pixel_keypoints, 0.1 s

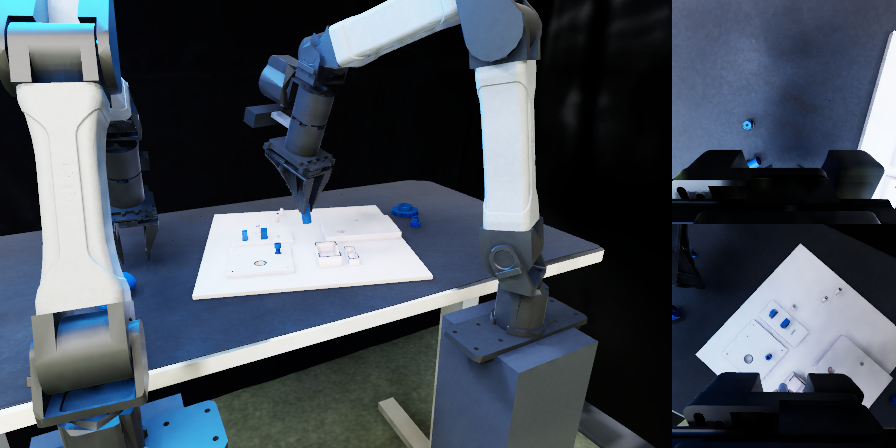R -51 -30 769, -28 79 55, 63 -28 72, 13. L -347 54 771, -15 78 61, 91 -13 40, 37. Camera 344, -1 -94 -35

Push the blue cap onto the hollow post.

R463391487445491483452485473 L262437483294507505254516501
